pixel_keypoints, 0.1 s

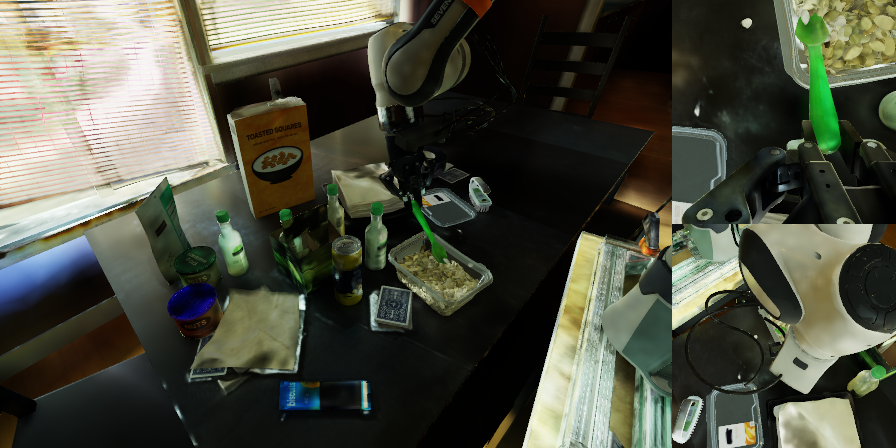R 172 -47 738, 24 89 39, -89 36 -27, 22. Camera 544, -5 -80 -60

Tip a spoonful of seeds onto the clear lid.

R574403502587480488579485495
